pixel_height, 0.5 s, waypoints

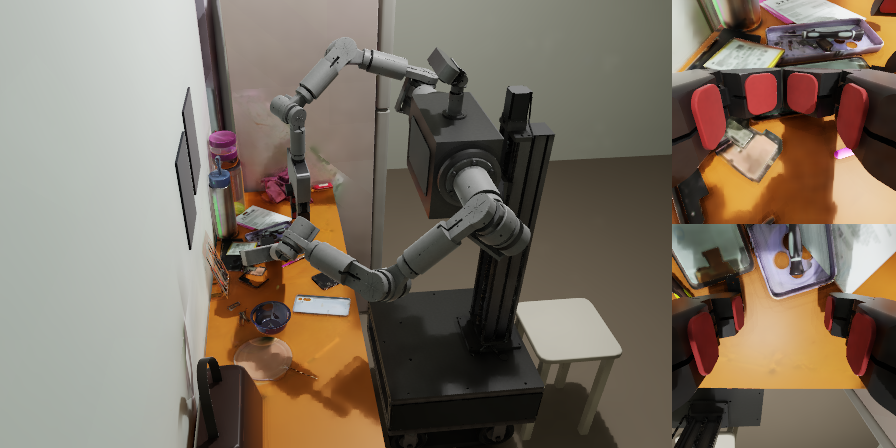R -127 1246 1805, -2 99 12, -23 -12 97, 106. L -254 1255 1663, -27 58 77, 95 3 31, 1. Camera 1273, 0 56 83, 100 0 0

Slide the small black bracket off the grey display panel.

R304226025501499498500 L261253019499500500499
